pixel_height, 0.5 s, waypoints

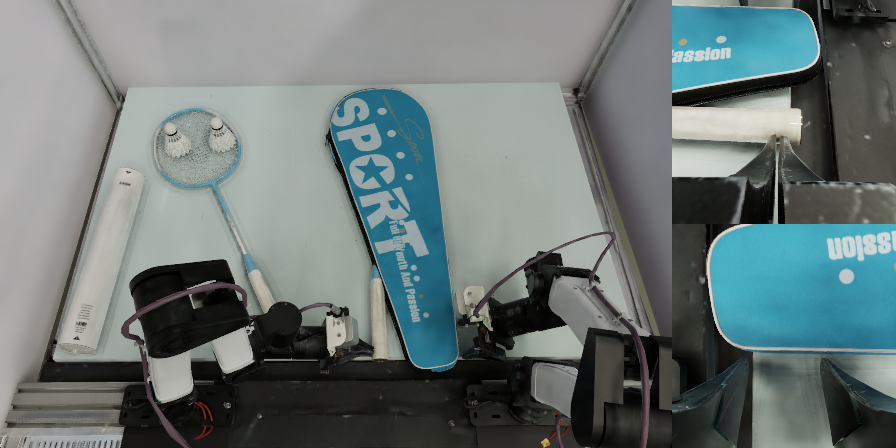R 216 924 298, -77 64 -1, -1 0 100, 57. L 37 918 277, 97 24 5, 5 -1 -100, 0. Camera 947, -2 86 51, 100 2 0

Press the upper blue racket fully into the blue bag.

R461333022498500503499 L371340029499498500500
